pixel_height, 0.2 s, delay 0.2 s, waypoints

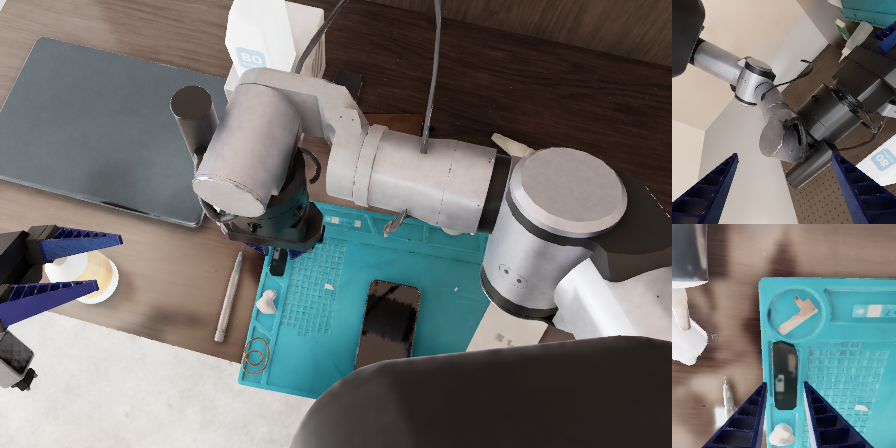R -74 757 227, -1 100 0, 99 1 -15, 32. L -216 534 148, 99 -1 11, -7 70 71, 82. Camera 777, 0 94 33, 100 0 0

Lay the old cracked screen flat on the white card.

R291240057504487502547 L101264244500500500501
